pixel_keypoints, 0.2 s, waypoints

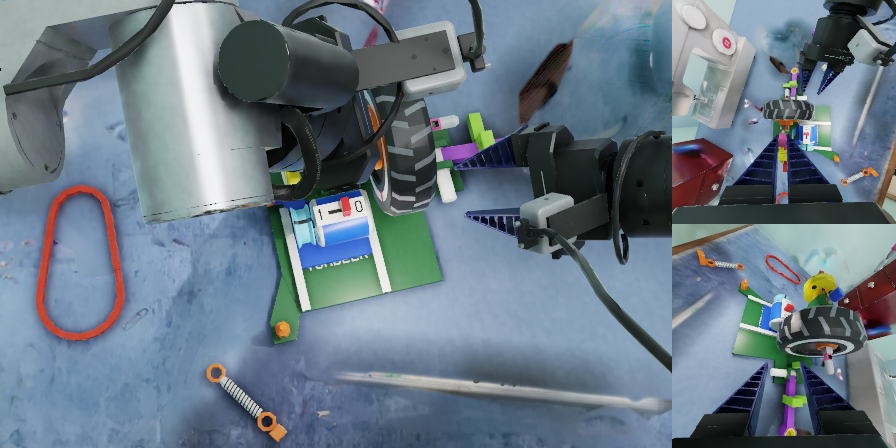R 133 -33 797, -81 4 59, -24 -93 -27, 50. L 22 -91 652, 38 -10 92, 26 97 0, 13. Camera 858, 3 -27 -96

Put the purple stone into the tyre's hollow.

R784423501682491514660410512 L465328500530353500524318500
